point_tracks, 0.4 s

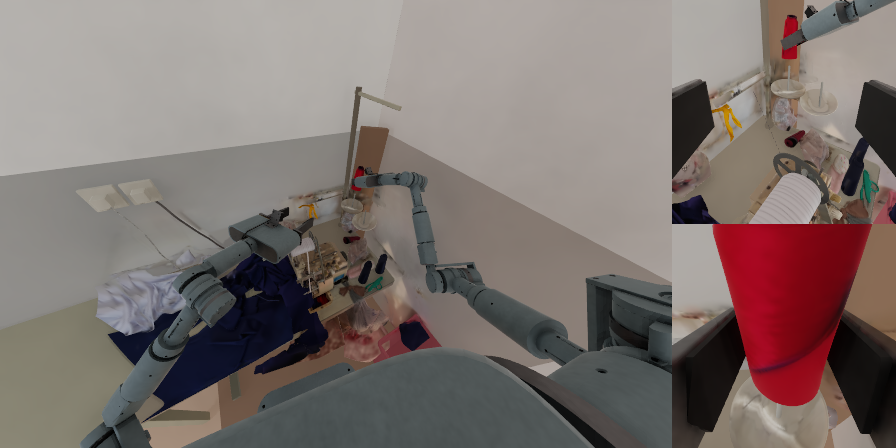R 110 -211 924, -44 -18 88, 89 -21 40, 47. L -118 -19 580, 45 -39 80, 87 37 -32, 85. Base. Head -19 45. Camera 880, 6 -72 -69
0: (373.2, 180.4, 0.818)
1: (352.5, 181.8, 0.911)
2: (364.0, 180.2, 0.937)
10: (268.9, 234.5, 0.483)
11: (311.9, 224.0, 0.563)
12: (284.2, 211.8, 0.596)
base: (0.000, 0.000, 0.000)
head: (-0.331, 0.784)

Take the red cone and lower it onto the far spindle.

0: (371.2, 185.1, 0.832)
1: (355.1, 185.6, 0.934)
2: (358.8, 185.0, 0.943)
10: (269.1, 234.4, 0.483)
11: (312.2, 223.9, 0.563)
12: (284.4, 211.7, 0.596)
head: (-0.329, 0.783)
